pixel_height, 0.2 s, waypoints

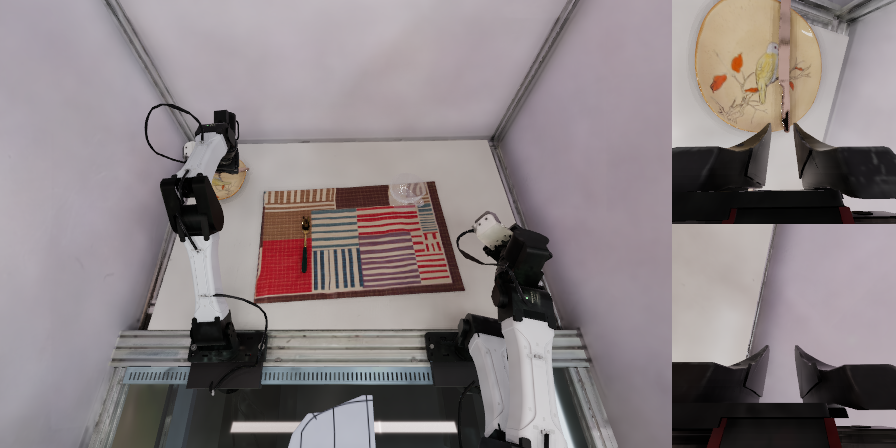R 440 664 313, 50 46 73, 47 -86 22, 38. L -379 779 685, -48 82 30, -6 -38 92, 31. Camera 860, -2 86 51, 100 3 0

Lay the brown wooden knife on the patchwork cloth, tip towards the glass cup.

R529249195499500500499 L230166083501499501501
